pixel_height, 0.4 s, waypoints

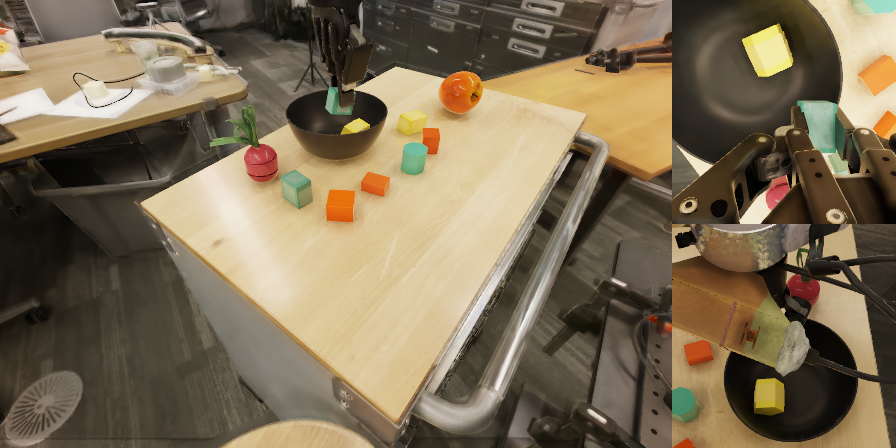R 5 198 470, 5 100 3, 42 1 -91, 24. Camera 313, -2 70 71, 100 2 0

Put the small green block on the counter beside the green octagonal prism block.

R403117114499532492476
